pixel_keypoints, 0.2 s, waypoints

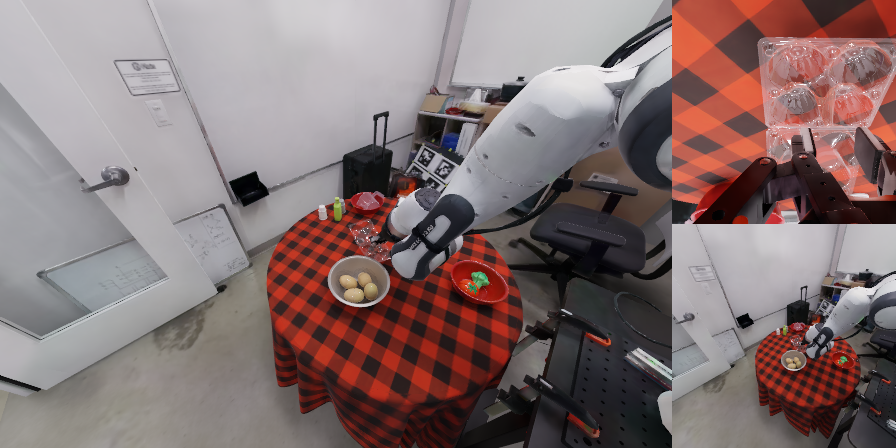R 161 66 793, -15 36 92, -93 25 -25, 34. Camera 643, -5 -78 -63

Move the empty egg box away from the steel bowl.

R554519530546530524537534528
